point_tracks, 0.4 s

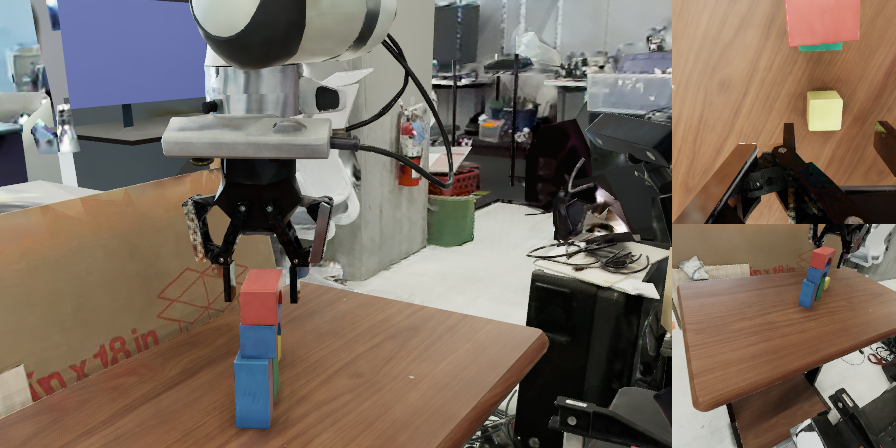R -72 67 728, 1 97 24, -100 -1 9, 60. Camera 315, 0 -97 -24
0: (258.5, 171.9, 0.699)
1: (303.4, 293.8, 0.725)
2: (222.5, 292.2, 0.731)

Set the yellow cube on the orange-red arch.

0: (260.5, 220.8, 0.710)
1: (301.1, 339.2, 0.736)
2: (227.6, 337.1, 0.742)
